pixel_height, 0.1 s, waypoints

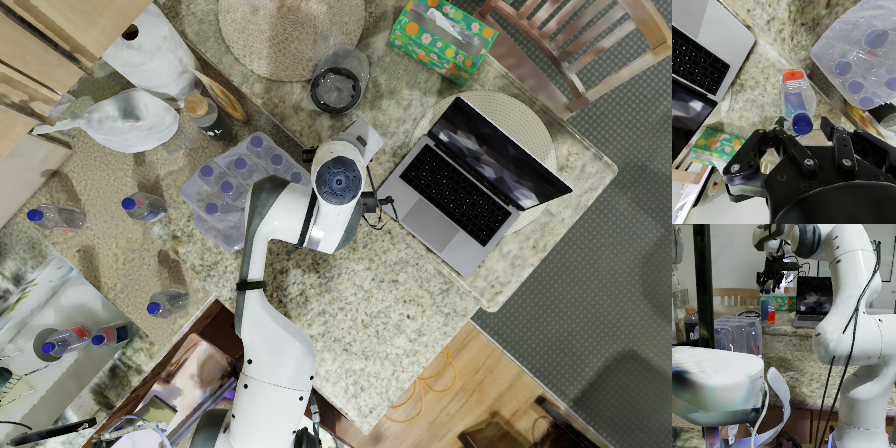R 3 971 212, 0 94 35, -100 0 -1, 60. Camera 1481, 0 100 5, 100 0 0

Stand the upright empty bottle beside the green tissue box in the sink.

R337149510499501500460
